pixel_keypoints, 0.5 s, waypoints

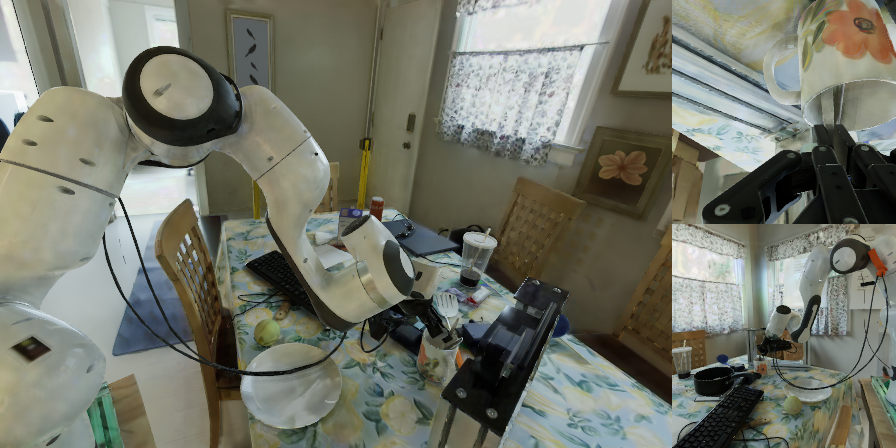R 244 249 733, 60 72 34, -4 -40 91, 11. Camera 635, 6 -91 -40

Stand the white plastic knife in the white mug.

R580619506612681494605659516
